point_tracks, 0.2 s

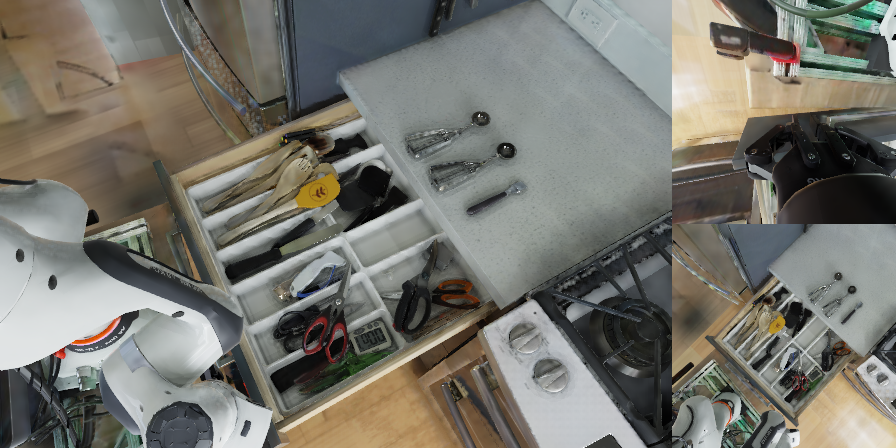R -199 318 789, -10 26 96, -43 -88 20, 27. Camera 783, 1 -45 -89
0: (216.3, 406.8, 0.673)
1: (232.3, 409.7, 0.784)
2: (222.5, 385.3, 0.793)

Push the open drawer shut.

0: (221.7, 412.4, 0.670)
1: (237.0, 415.1, 0.780)
2: (226.6, 390.4, 0.789)
